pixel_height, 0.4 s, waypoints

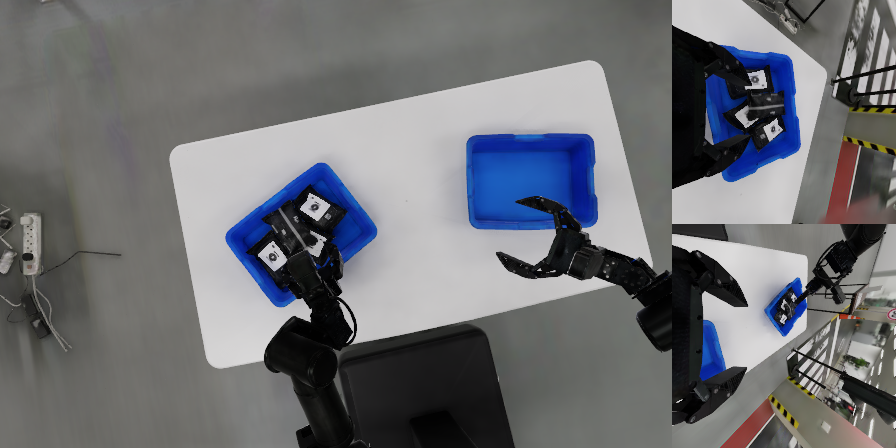R 325 929 66, -74 54 40, 27 -30 91, 103. L -69 1094 11, -24 80 55, 89 -4 45, 90. Camera 1233, 0 100 7, 100 0 0

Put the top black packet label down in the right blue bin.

R484208348504455464500 L297239100465487496494
